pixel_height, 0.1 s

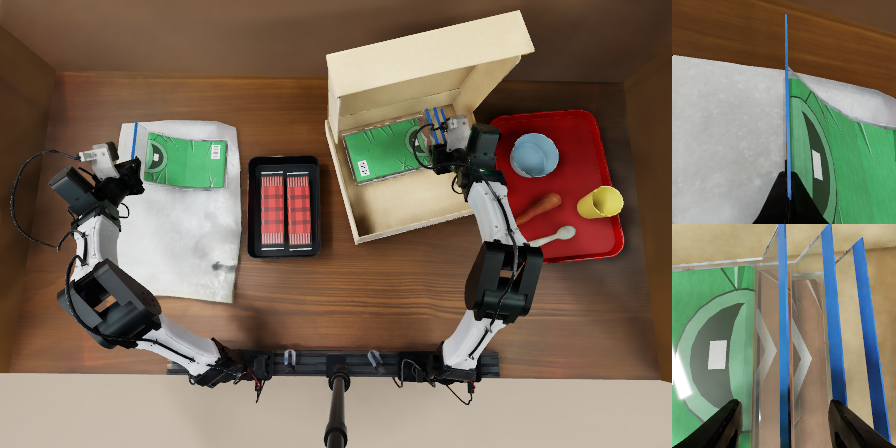R 265 988 385, -23 76 61, 97 11 23, 43. L -491 951 331, 14 56 82, 96 -28 3, 1. Camera 1056, 0 98 18, 100 0 0

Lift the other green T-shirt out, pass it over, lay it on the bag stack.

R434146062502498500501 L130162090504504495499
